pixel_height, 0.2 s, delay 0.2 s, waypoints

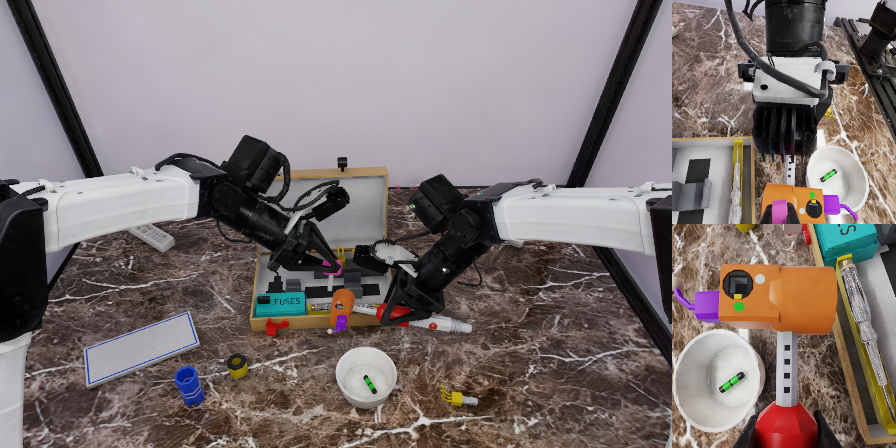R 78 574 458, -60 79 -11, 14 24 96, 30. L -11 497 490, 82 56 -14, -2 -21 -98, 7. Camera 663, -1 65 76, 100 1 0

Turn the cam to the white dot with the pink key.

R384310087503501499488 L338276163497511494494
